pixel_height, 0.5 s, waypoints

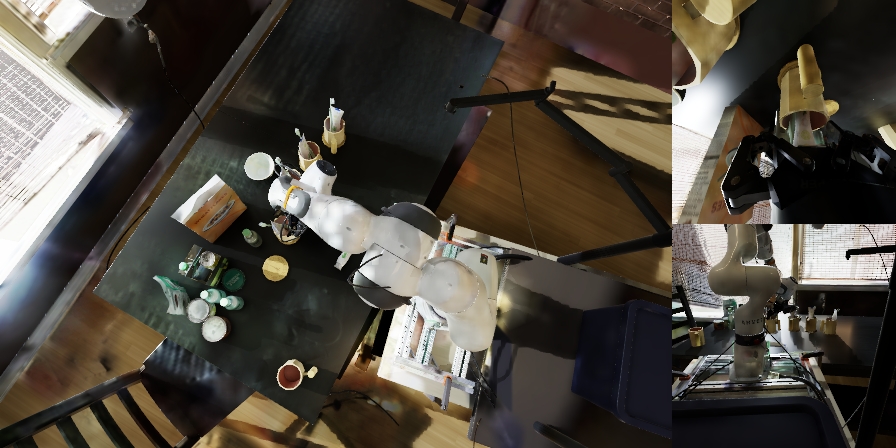R -194 1225 298, -49 82 -31, 54 1 -84, 88. Camera 1337, 0 97 24, 100 0 0

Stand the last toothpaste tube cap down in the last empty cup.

R332234127542477463473
